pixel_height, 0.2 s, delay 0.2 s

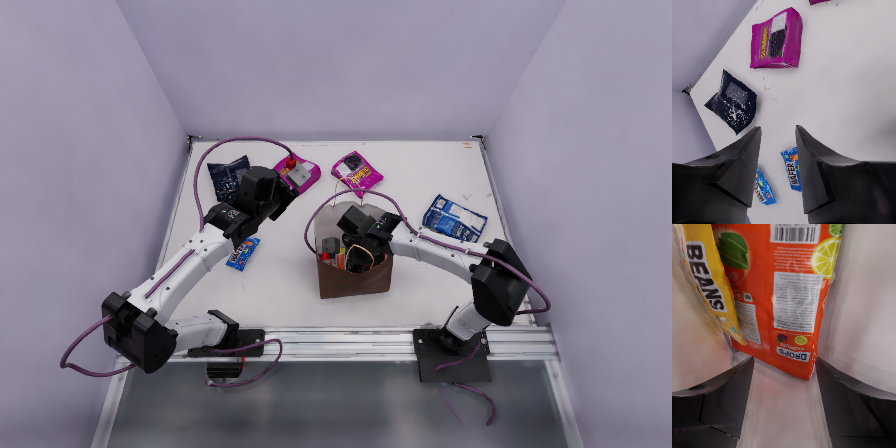R 100 870 378, -17 97 18, -2 -19 98, 65. L -157 728 496, 22 57 79, 71 46 -53, 38. Camera 969, 0 87 49, 100 -1 0

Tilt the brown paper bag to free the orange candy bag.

R370258099500500500499 L277208273487481478501
